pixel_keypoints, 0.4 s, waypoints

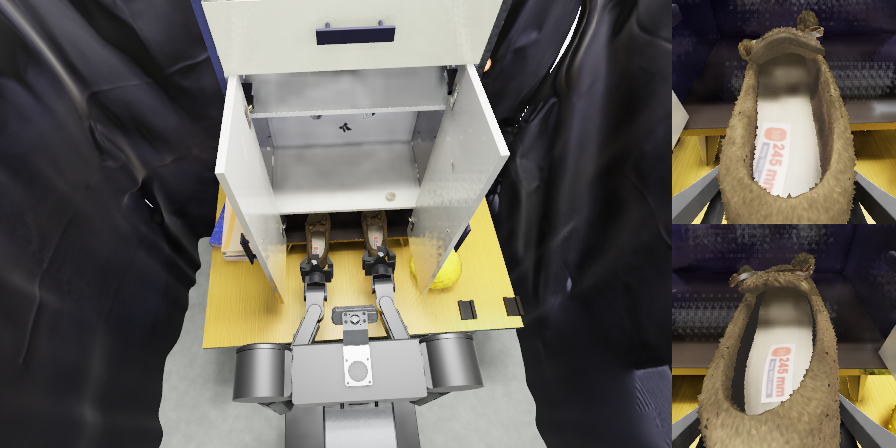R 148 95 1361, -4 -67 74, 100 -5 0, 69. L -67 122 1362, 0 -67 75, 100 -1 -1, 69. Camera 1449, -2 -48 -88

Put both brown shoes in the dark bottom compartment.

R542542545532510544545509543 L479550545489516543477515544
